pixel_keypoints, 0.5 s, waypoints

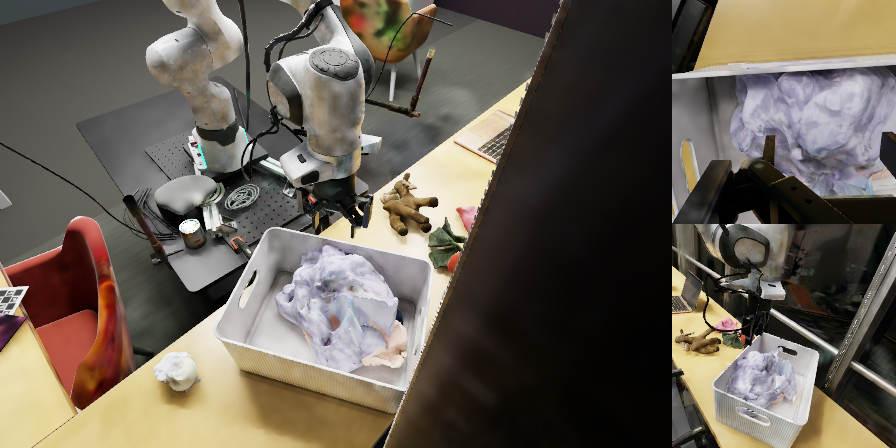R -3 10 768, 0 67 74, 95 23 -20, 76. Camera 827, 0 -67 -74

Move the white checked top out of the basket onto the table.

R500501617481548601519561608
